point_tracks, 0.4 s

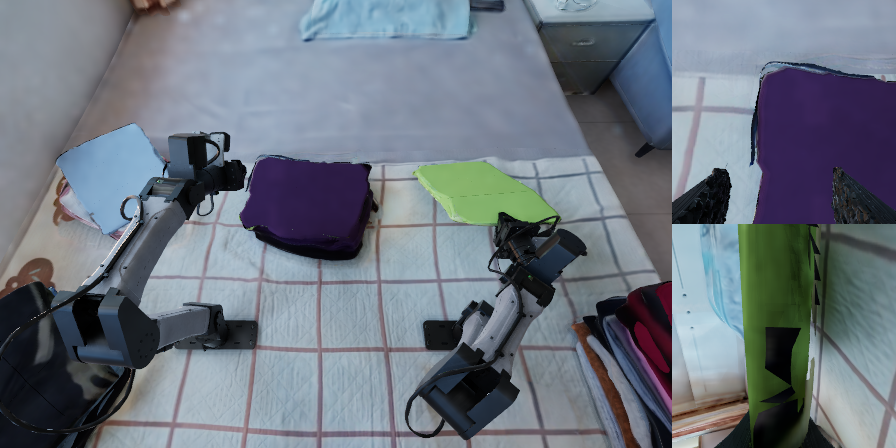R 403 -15 780, 0 -66 75, 0 75 66, 12. L -255 -134 804, 17 -33 93, 98 2 -18, 51. Camera 848, -2 -48 -88
0: (523.4, 253.9, 0.690)
1: (504.2, 212.7, 0.770)
2: (499.6, 222.7, 0.791)
10: (208.0, 180.0, 0.692)
11: (247.3, 170.3, 0.798)
12: (221.0, 170.7, 0.810)

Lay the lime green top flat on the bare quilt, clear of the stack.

0: (517.8, 266.0, 0.718)
1: (497.5, 228.7, 0.806)
2: (495.5, 234.8, 0.818)
10: (208.1, 180.0, 0.693)
11: (247.3, 170.3, 0.798)
12: (221.2, 170.7, 0.810)
